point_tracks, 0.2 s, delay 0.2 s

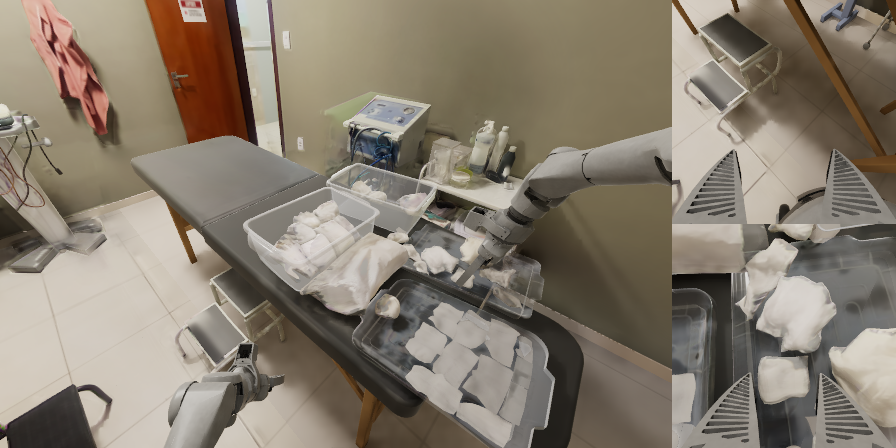R 394 151 814, -17 71 69, 71 -39 58, 82. L -222 458 802, -2 42 91, 100 -1 3, 119. Base. Camera 648, 2 -81 -59
0: (489.7, 248.7, 0.732)
1: (459.7, 283.2, 0.784)
2: (474.2, 266.2, 0.844)
10: (250.1, 383.5, 0.693)
11: (284.5, 378.3, 0.804)
12: (237.1, 379.5, 0.800)
base: (0.000, 0.000, 0.000)

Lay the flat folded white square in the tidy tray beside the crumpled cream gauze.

0: (489.1, 249.8, 0.734)
1: (459.0, 284.3, 0.786)
2: (473.8, 267.0, 0.846)
10: (250.1, 383.5, 0.693)
11: (284.5, 378.3, 0.804)
12: (237.1, 379.4, 0.800)
